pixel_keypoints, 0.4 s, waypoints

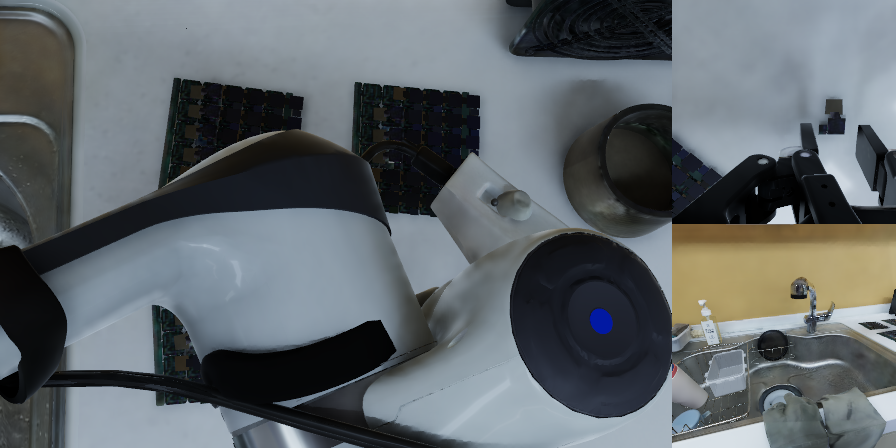R 53 116 670, -12 23 97, 76 65 -6, 29. Camera 699, 12 -23 -97

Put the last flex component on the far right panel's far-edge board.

R611717533549705527598770527
